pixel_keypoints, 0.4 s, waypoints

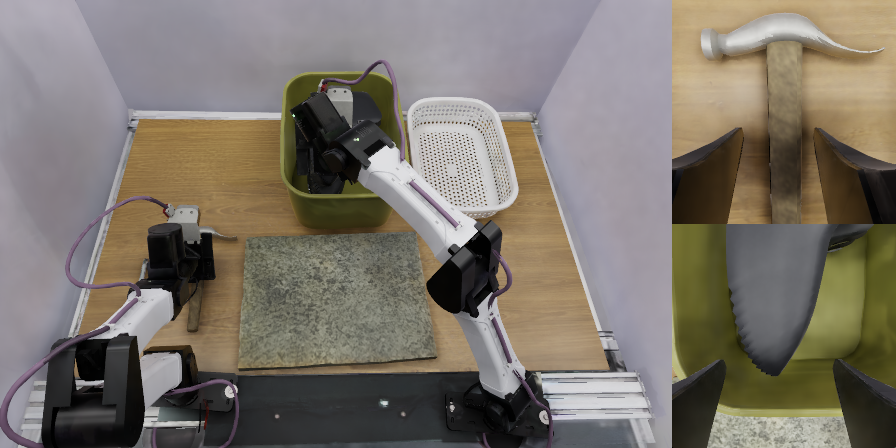R -9 -127 927, -5 -27 96, 100 -3 4, 86. L -310 81 1006, -5 -31 95, 100 -2 5, 56. Camera 940, 2 -52 -85

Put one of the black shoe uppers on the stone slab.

R498421500470408500522406500 L350591512379554509348555510
